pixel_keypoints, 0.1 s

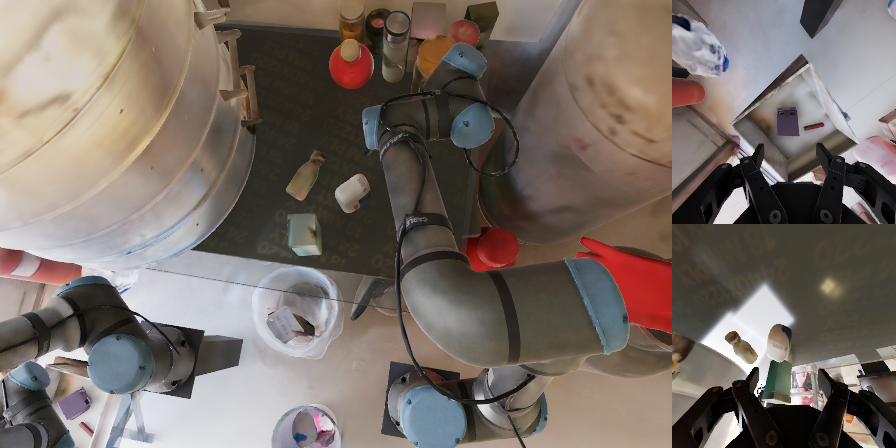R 103 -126 1075, -42 56 72, 70 70 -13, 88. L -775 496 1268, 1 28 96, 64 74 -22, 79. Camera 1681, -8 -22 -97

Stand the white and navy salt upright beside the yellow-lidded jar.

R566366550522397541552445534 L184782500224800499203750501
